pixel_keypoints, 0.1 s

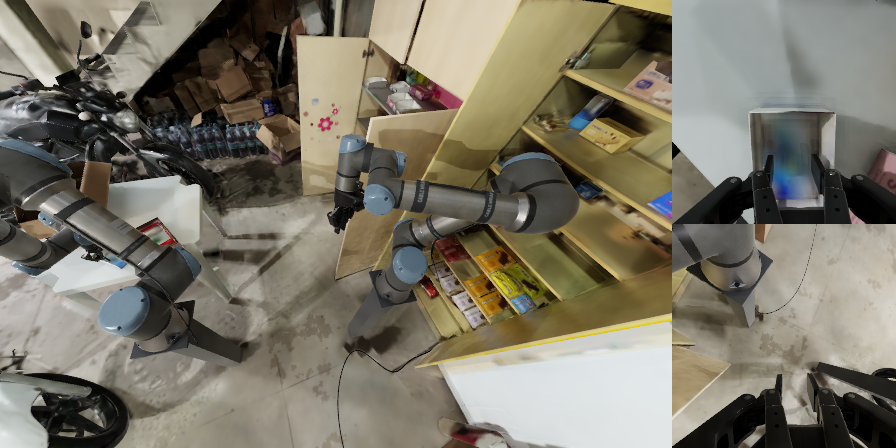R 15 17 800, -11 81 57, -67 36 -65, 30. L -1087 151 1055, -11 60 79, 30 -74 60, 45. Camera 1078, 11 -60 -79

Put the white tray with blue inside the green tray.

R508464500507504495501510504 L254523482285530495263557471
